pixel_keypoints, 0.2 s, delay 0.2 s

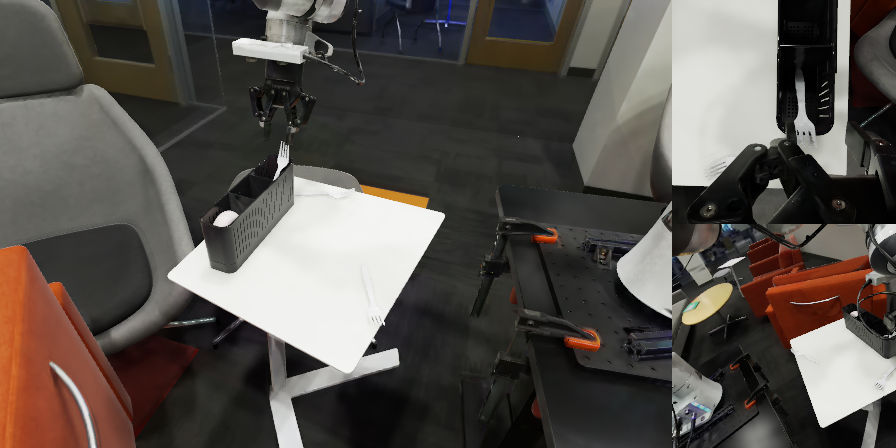R -121 -180 844, -14 94 31, -93 -23 27, 48. Camera 532, 2 -79 -61

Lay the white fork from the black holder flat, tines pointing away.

R441285444459376493432368492
